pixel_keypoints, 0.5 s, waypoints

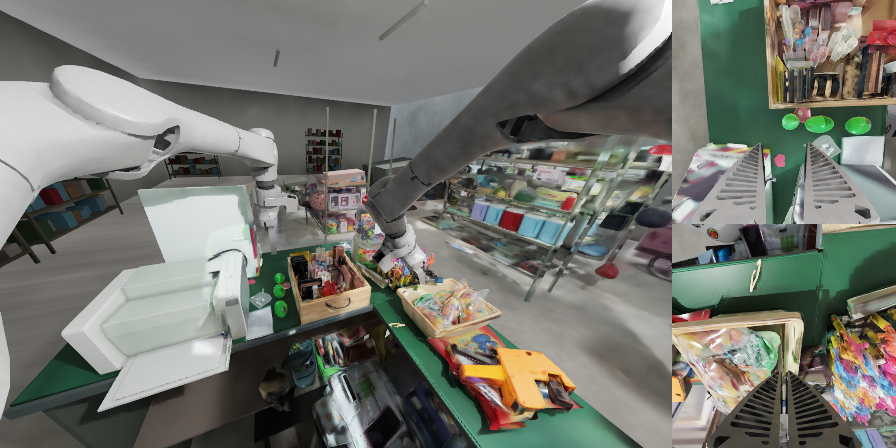R 284 191 640, 49 71 51, -28 -42 86, 5. L -240 83 718, -9 85 53, 33 52 -79, 57. Base. Camera 566, 4 -91 -41

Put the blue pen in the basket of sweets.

R569569527581602532578597517 L435492500438544493437522506 B500500500
